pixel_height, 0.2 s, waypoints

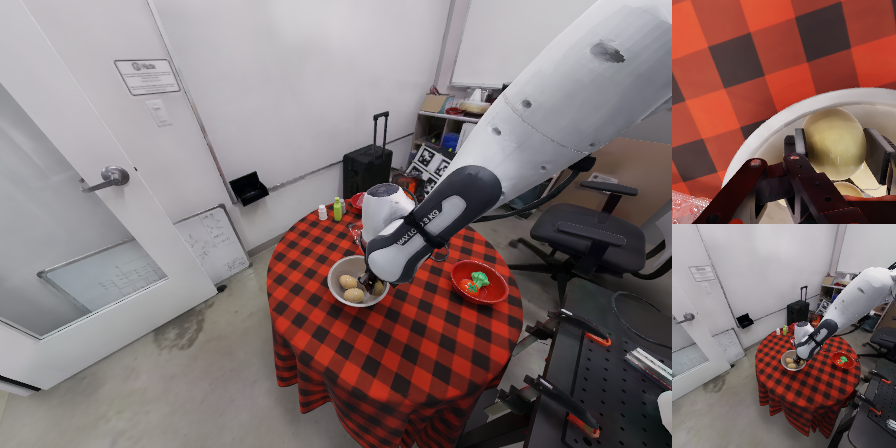R 96 571 394, 3 100 -1, -76 1 -65, 44. Camera 643, -3 63 78, 100 5 0

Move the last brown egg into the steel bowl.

R371287058501496503460
